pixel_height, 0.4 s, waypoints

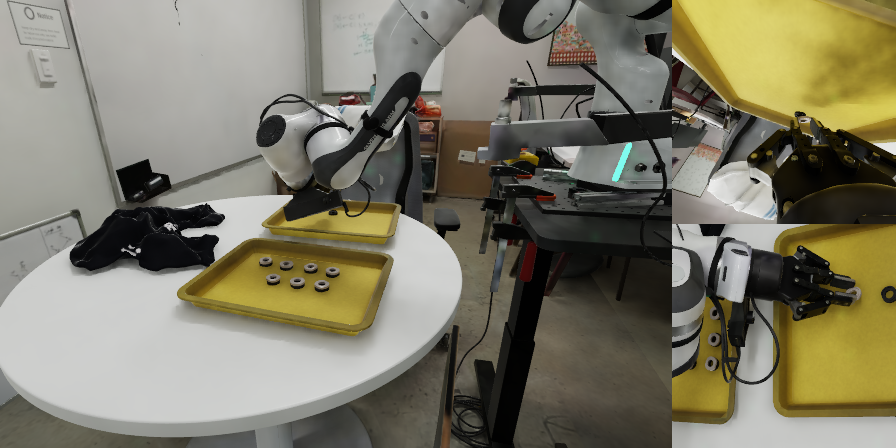R -28 295 919, 29 66 69, -95 30 11, 23. Camera 342, 0 36 93, 100 1 0

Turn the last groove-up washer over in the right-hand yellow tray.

R331203056465427425477
